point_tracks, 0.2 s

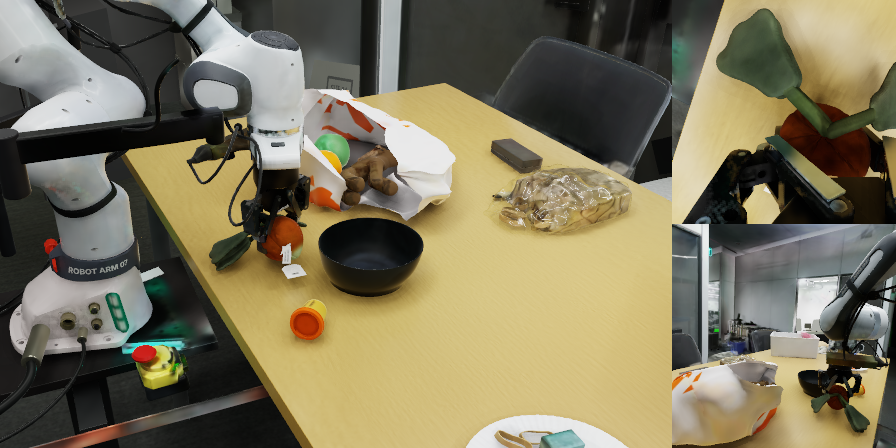R -98 28 1282, -2 87 50, 62 -38 69, 67. Camera 695, 0 -87 -49
0: (276.1, 176.3, 1.222)
1: (259.7, 250.8, 1.252)
2: (294.4, 230.5, 1.311)

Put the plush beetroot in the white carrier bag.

0: (272.2, 134.3, 1.185)
1: (264.7, 208.1, 1.227)
2: (283.9, 198.0, 1.259)
